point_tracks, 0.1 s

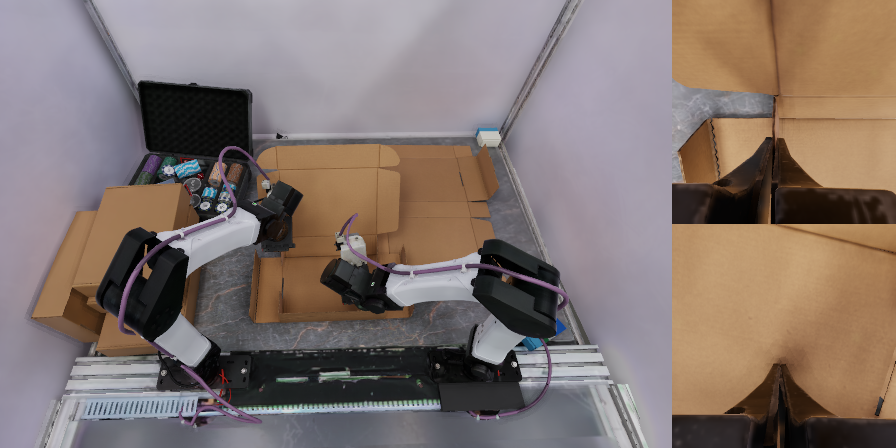R 35 159 905, -17 -12 98, 97 -20 15, 0. L -141 57 918, -2 9 100, 100 -2 3, 1. Camera 866, 1 -54 -84
0: (361.1, 302.1, 0.787)
1: (345.9, 287.3, 0.903)
2: (353.4, 285.5, 0.906)
10: (274.4, 244.4, 0.798)
11: (285.5, 246.0, 0.918)
12: (277.3, 246.2, 0.918)

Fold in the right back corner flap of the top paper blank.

0: (363.9, 304.4, 0.795)
1: (349.2, 290.0, 0.911)
2: (356.6, 288.2, 0.914)
10: (276.1, 259.3, 0.797)
11: (285.8, 250.2, 0.917)
12: (278.0, 250.5, 0.916)
